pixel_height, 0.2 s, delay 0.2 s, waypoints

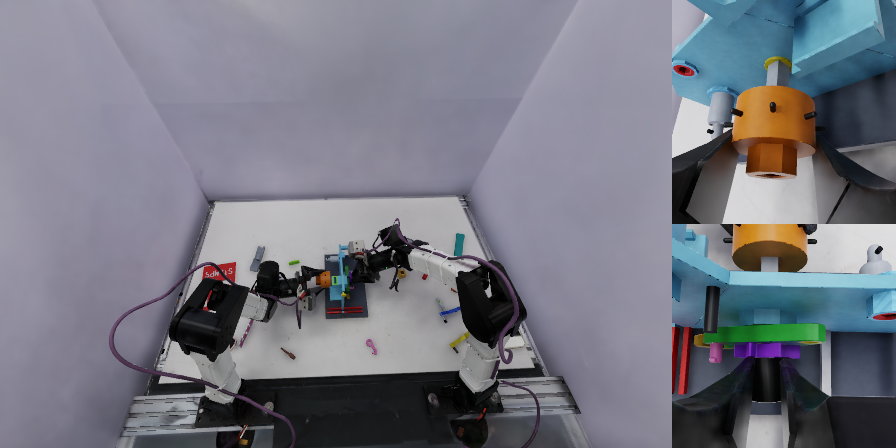R 58 795 400, -85 53 -6, -5 3 100, 20. L -48 804 394, 95 20 24, 3 70 -72, 54. Camera 878, 0 79 62, 100 0 0

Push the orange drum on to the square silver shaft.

R352277084507498498487 L329279075503503498488
